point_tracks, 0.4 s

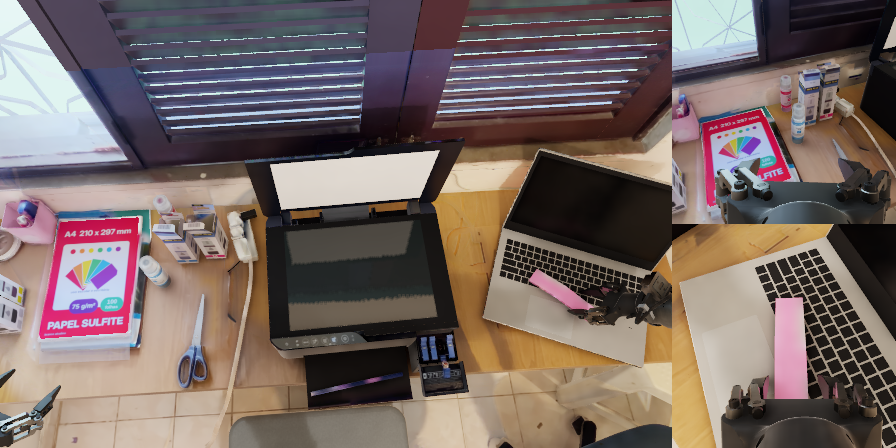R 560 181 1208, -37 10 92, 63 -70 33, 58. L -513 266 889, 26 -46 85, 95 28 -14, 89. Camera 1203, 0 -41 -91
0: (623.4, 304.4, 1.098)
1: (569.5, 314.8, 1.195)
2: (585.6, 289.5, 1.221)
10: (-24.4, 437.0, 0.787)
11: (63.3, 390.6, 0.881)
12: (7.4, 370.0, 0.896)

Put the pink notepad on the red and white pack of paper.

0: (622.2, 305.0, 1.103)
1: (568.8, 315.4, 1.201)
2: (584.9, 290.1, 1.226)
